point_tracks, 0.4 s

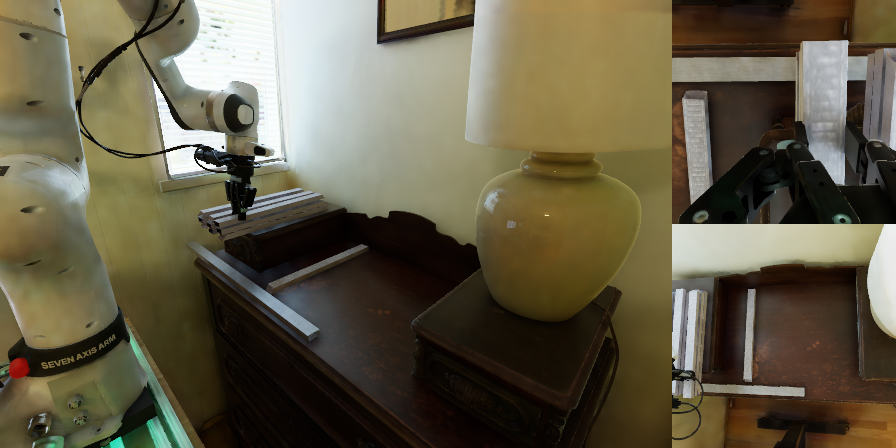R -274 -26 933, -10 96 24, -69 -25 68, 32. Camera 463, -1 -94 -35
0: (240.5, 172.5, 0.904)
1: (243.7, 217.1, 0.915)
2: (234.6, 212.9, 0.951)

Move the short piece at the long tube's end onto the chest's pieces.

0: (241.5, 172.4, 0.905)
1: (242.2, 215.6, 0.927)
2: (238.8, 214.0, 0.941)
